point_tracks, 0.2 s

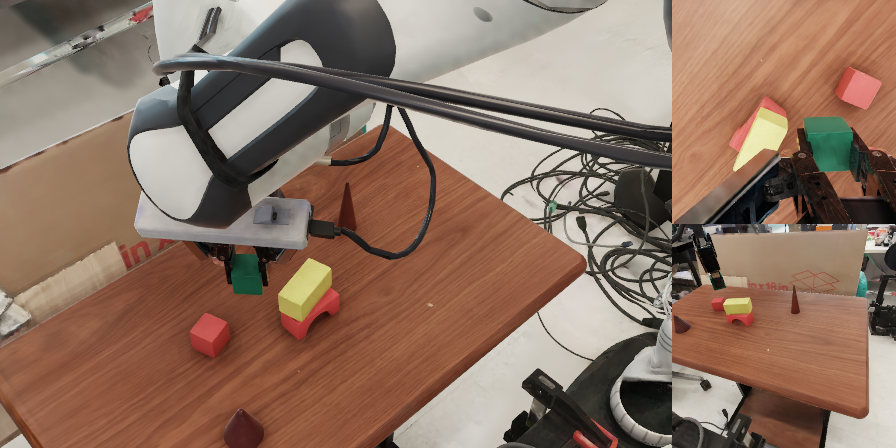R -87 47 833, 1 69 72, -100 -5 7, 29. Camera 730, 0 -70 -72
0: (236.8, 183.4, 0.746)
1: (273.3, 272.2, 0.831)
2: (224.2, 269.4, 0.834)

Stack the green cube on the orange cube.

0: (209.8, 200.0, 0.751)
1: (232.5, 288.0, 0.835)
2: (213.7, 283.4, 0.839)
